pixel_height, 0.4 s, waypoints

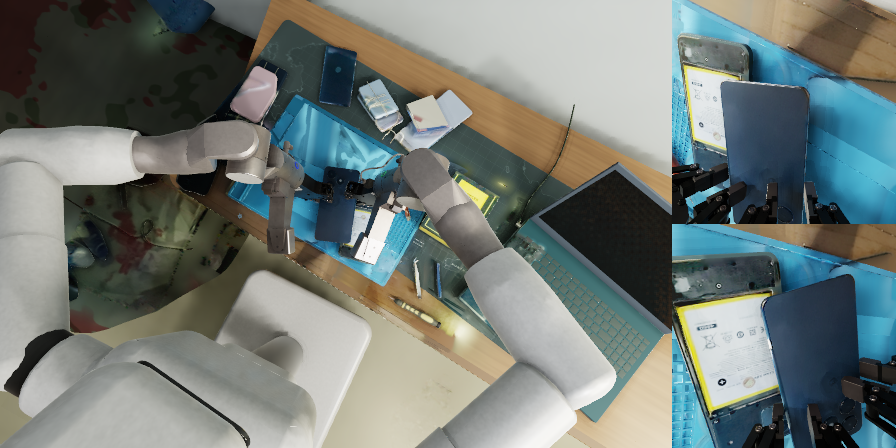R 40 859 225, -36 92 13, -87 -39 31, 20. L -29 856 223, 39 92 -4, -92 39 10, 22. Camera 892, 0 98 19, 100 0 0

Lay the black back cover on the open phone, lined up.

R360203037501501502498 L334204039500502499498
